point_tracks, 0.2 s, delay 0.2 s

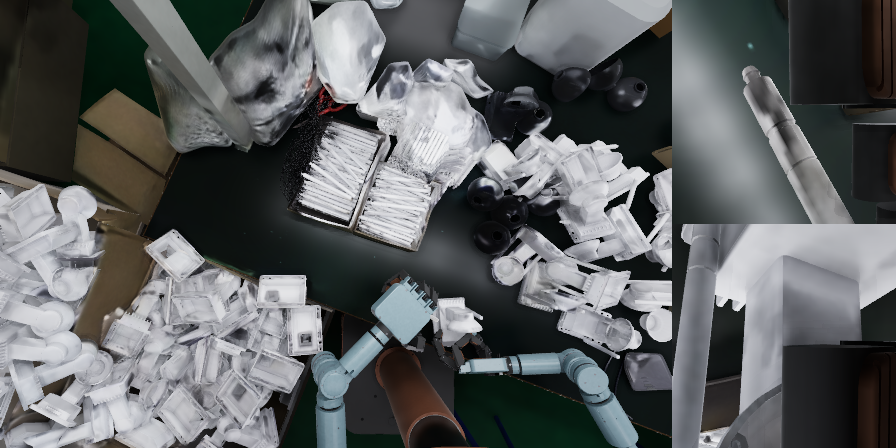R 340 305 1022, -8 -82 56, 98 3 19, 68, tips -73 -65 114, -93 -149 119, -65 -153 116, -14 -81 61, 5 -92 53. L 188 190 906, -8 5 100, 43 -90 8, 6, tips -68 87 94, -68 106 103, -42 103 94, -12 82 61, 8 92 54. Camera 1082, 0 -7 -100
0: (469.4, 377.8, 0.954)
1: (442.5, 333.0, 1.013)
2: (471.4, 332.2, 1.030)
3: (-0.073, -0.065, 0.114)
4: (-0.093, -0.149, 0.119)
5: (-0.065, -0.153, 0.116)
6: (-0.014, -0.081, 0.061)
7: (0.005, -0.092, 0.053)
10: (427.1, 309.1, 0.786)
11: (413.4, 295.5, 0.907)
12: (409.1, 304.9, 0.905)
13: (-0.068, 0.087, 0.094)
14: (-0.068, 0.106, 0.103)
15: (-0.042, 0.103, 0.094)
16: (-0.012, 0.082, 0.061)
17: (0.008, 0.092, 0.054)

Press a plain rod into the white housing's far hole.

0: (469.4, 377.8, 0.954)
1: (442.8, 333.0, 1.014)
2: (471.1, 332.2, 1.030)
6: (-0.014, -0.081, 0.062)
10: (436.2, 311.1, 0.787)
11: (430.6, 314.7, 0.901)
12: (425.7, 322.9, 0.894)
13: (-0.068, 0.086, 0.094)
14: (-0.069, 0.107, 0.104)
